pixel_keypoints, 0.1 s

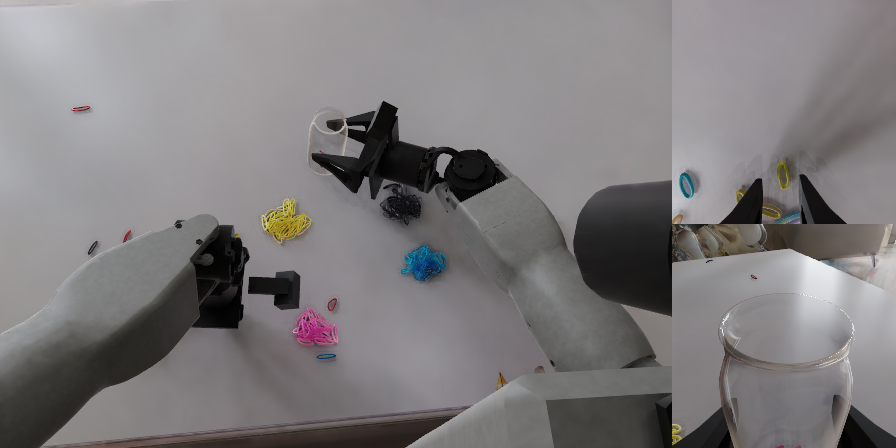R -12 -117 1011, -93 -28 25, 36 -85 39, 54. L -155 110 944, -8 39 92, -2 92 -39, 20. Camera 938, 7 -39 -92

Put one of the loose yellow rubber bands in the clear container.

R572412501483409502501352501 L378585506384651504387603506
